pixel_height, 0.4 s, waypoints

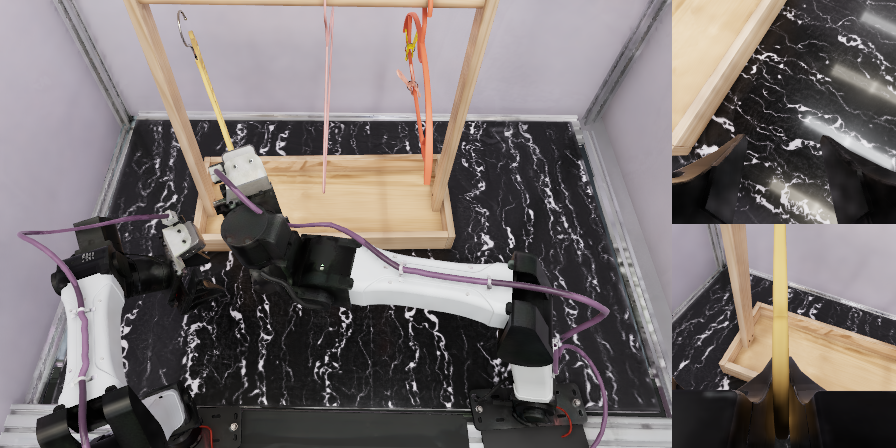R -143 628 451, -34 11 93, 93 -8 35, 6. L -227 793 393, 77 46 44, 50 1 -87, 64. Camera 960, -1 85 53, 100 1 0

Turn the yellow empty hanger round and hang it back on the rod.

R241173359504510506494 L211274167500499500501
